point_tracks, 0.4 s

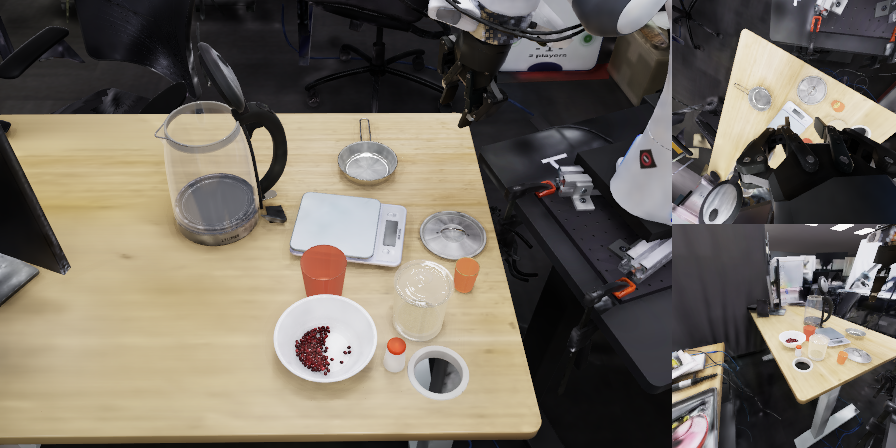R 185 -176 987, -11 52 85, 45 78 -42, 48. Camera 874, 0 -69 -73
0: (480.6, 50.5, 0.885)
1: (445.2, 93.5, 1.001)
2: (469.0, 125.2, 0.972)

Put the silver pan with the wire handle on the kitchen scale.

0: (455.9, 96.4, 1.012)
1: (415.9, 125.5, 1.120)
2: (433.8, 146.7, 1.113)
